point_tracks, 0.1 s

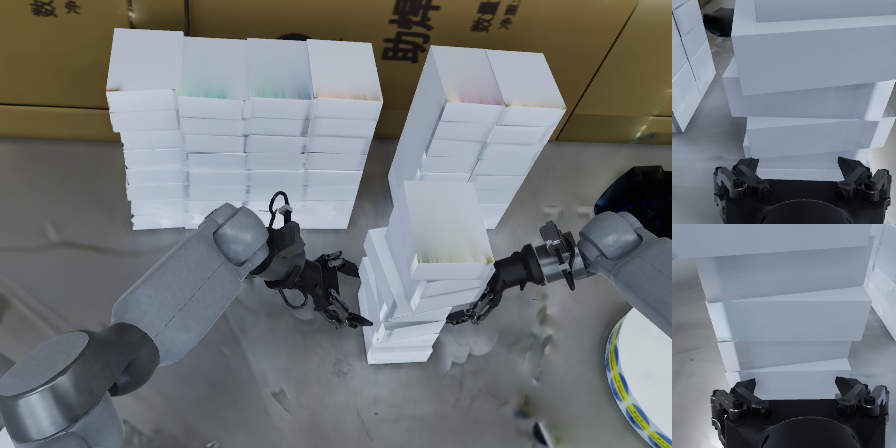R 158 126 1124, -89 33 30, -11 -81 58, 89. L 52 128 1107, 72 34 61, 11 81 -58, 89. Camera 1010, 15 -59 -79
0: (497.2, 276.2, 1.088)
1: (435.2, 326.8, 1.092)
2: (423.2, 270.7, 1.156)
10: (314.4, 279.1, 1.034)
11: (371.5, 329.4, 1.075)
12: (362.7, 272.4, 1.139)

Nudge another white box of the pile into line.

0: (503.6, 276.8, 1.089)
1: (441.7, 327.4, 1.094)
2: (429.6, 271.4, 1.158)
10: (305.3, 280.0, 1.028)
11: (363.1, 330.5, 1.069)
12: (354.9, 273.1, 1.132)
